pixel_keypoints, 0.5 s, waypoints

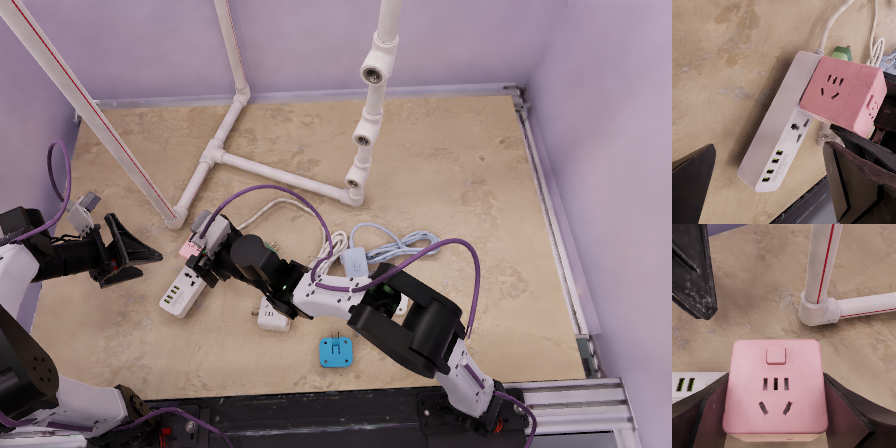R -265 48 863, -87 -33 37, 47 -80 37, 60. L -374 75 867, 61 -14 78, 67 -42 -61, 83. Camera 909, 0 -41 -91

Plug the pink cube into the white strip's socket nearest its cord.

R419575524362564529381524524 L246578499323541498300571502
